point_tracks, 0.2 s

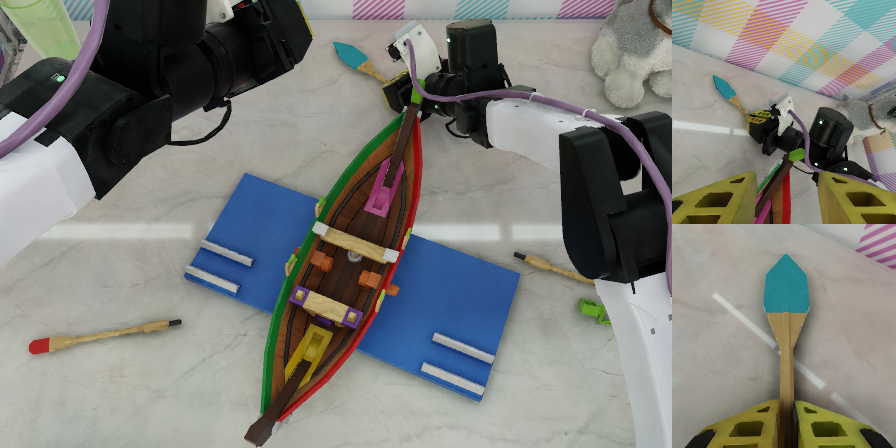R 89 -213 899, -55 -29 78, 73 -62 29, 6. L -54 -185 560, 45 -48 76, 80 -18 -58, 30. Camera 714, -2 -46 -89
0: (448.1, 95.7, 0.805)
1: (387.7, 91.3, 0.895)
2: (399.5, 82.1, 0.903)
10: (203.3, 66.5, 0.469)
11: (300.0, 23.2, 0.545)
12: (261.3, 42.4, 0.574)

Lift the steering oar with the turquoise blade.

0: (460.3, 77.6, 0.778)
1: (398.0, 75.4, 0.869)
2: (407.2, 68.5, 0.875)
10: (203.3, 66.4, 0.468)
11: (300.2, 23.0, 0.545)
12: (261.2, 42.4, 0.574)
